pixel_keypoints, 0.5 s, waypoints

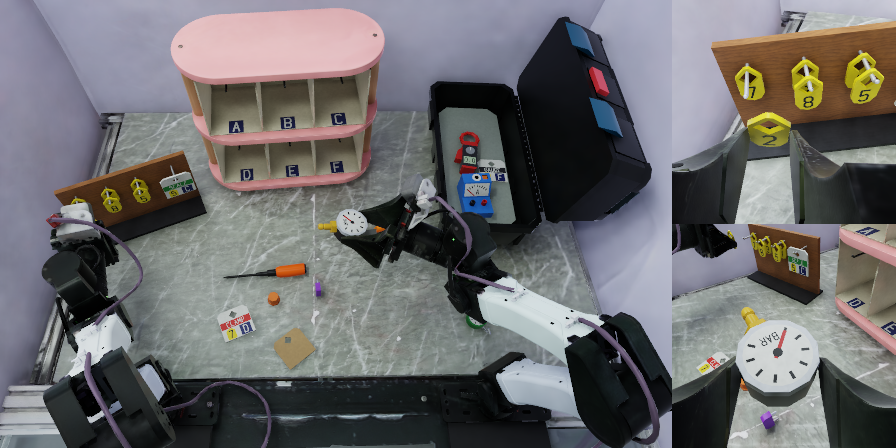R 30 3 847, -92 -38 12, 38 -72 58, 54. L -464 7 924, -33 -76 56, 94 -22 26, 28. Camera 961, 2 -52 -85

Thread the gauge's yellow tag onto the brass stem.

R582542499514512514521492485 L294603492328523487318516495
